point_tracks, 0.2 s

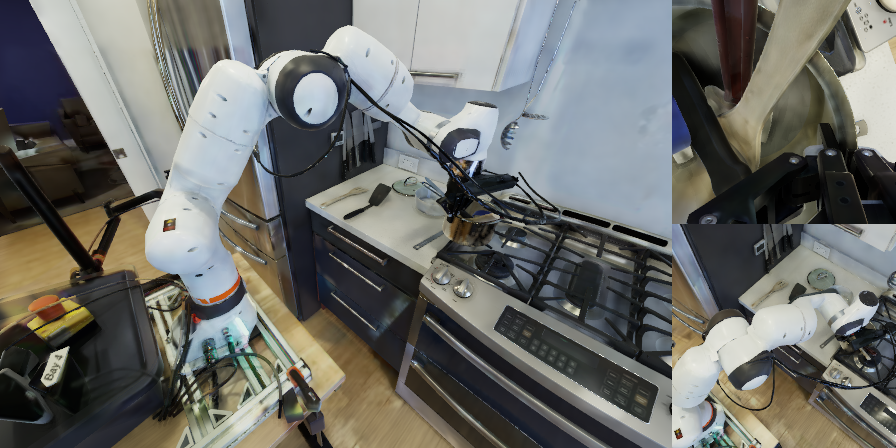R 373 -18 825, 7 78 62, -95 24 -20, 5. Camera 634, -2 -81 -58
0: (460.3, 186.0, 0.751)
1: (455.0, 217.6, 0.827)
2: (448.2, 219.4, 0.822)

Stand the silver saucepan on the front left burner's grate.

0: (488.7, 186.8, 0.711)
1: (479.5, 219.4, 0.790)
2: (474.1, 221.0, 0.786)
